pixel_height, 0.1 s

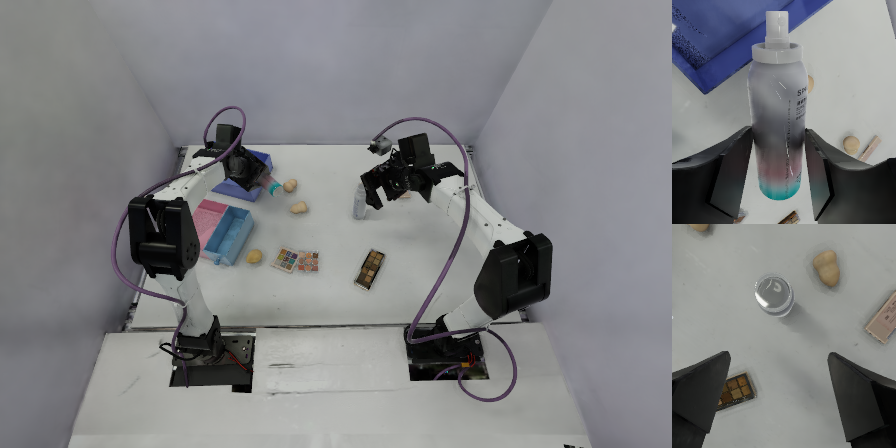R 135 670 515, -46 71 53, 75 0 66, 87. L -227 729 612, 9 80 59, 60 -52 61, 44. Camera 855, 1 86 52, 100 -2 0

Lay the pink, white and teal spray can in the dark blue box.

R379192185500500500500 L250164145507482497456
